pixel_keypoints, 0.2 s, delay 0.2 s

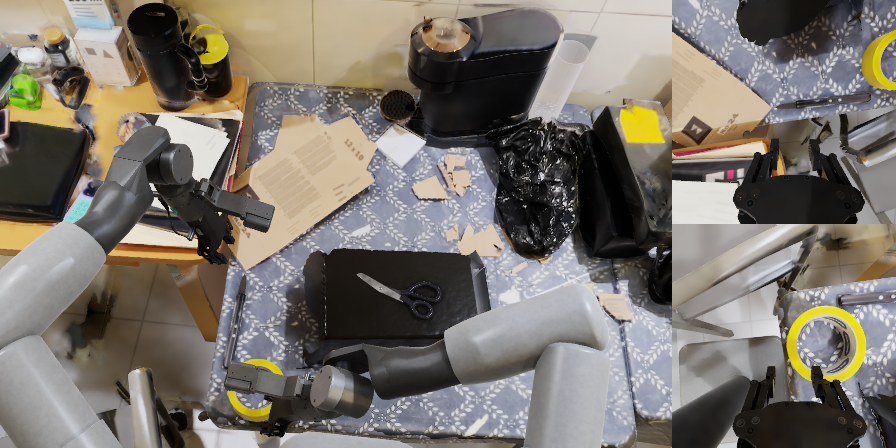R -121 328 1085, -51 33 79, 19 -86 48, 41. L -202 46 1129, 22 52 83, -24 85 -47, 34. Camera 1200, 2 -48 -87

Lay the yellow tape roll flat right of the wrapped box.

R460769507424808505434752507 L364485500385555501394521499
